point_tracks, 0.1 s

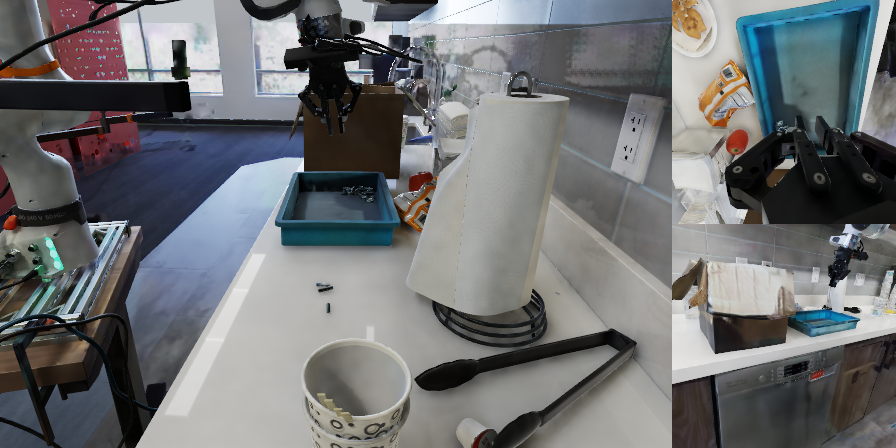R 0 -206 888, 16 85 50, -98 7 19, 21. Camera 380, 0 -92 -39
0: (326.8, 69.5, 0.828)
1: (345.5, 126.7, 0.884)
2: (326.8, 128.9, 0.892)

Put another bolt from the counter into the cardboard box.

0: (324.2, 81.4, 0.795)
1: (342.2, 140.7, 0.851)
2: (322.8, 142.5, 0.856)
